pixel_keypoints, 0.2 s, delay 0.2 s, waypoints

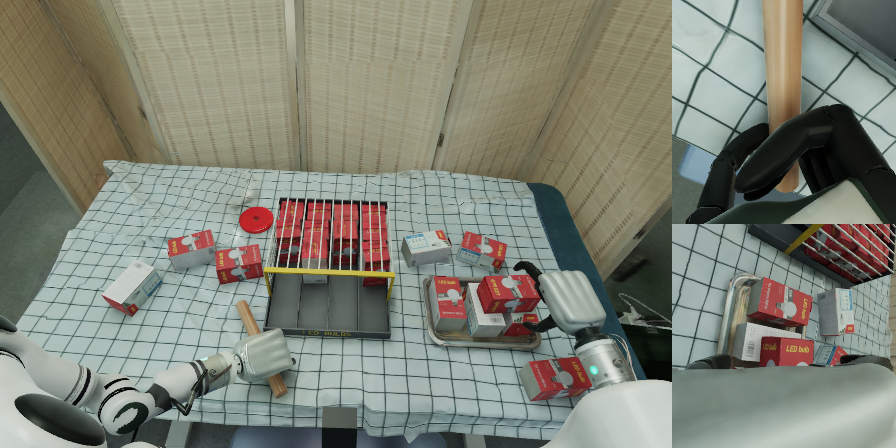R 359 139 747, -46 19 87, -11 -98 15, 96, tips -16 72 137, -24 156 139, -30 84 91, -39 83 66, -55 82 58. L -137 305 817, -2 66 75, 88 -34 33, 25, tips -1 95 118, 18 117 145, 20 81 84, 34 84 73, 49 86 63. Camera 827, 2 -66 -75

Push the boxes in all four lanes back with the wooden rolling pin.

L428680502448708504423727499t500500500i500499500
